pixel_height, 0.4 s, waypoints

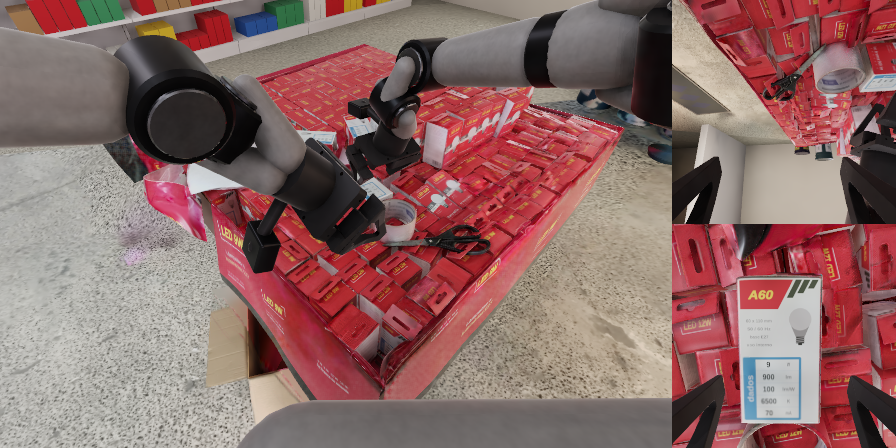R 68 403 511, -20 95 25, 86 5 51, 77. L 24 283 287, 56 76 33, -50 0 87, 76. Base. Camera 500, -1 73 69, 100 1 0

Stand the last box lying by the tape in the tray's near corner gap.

R371177090499499499501 L359212217500500500502 B500500500
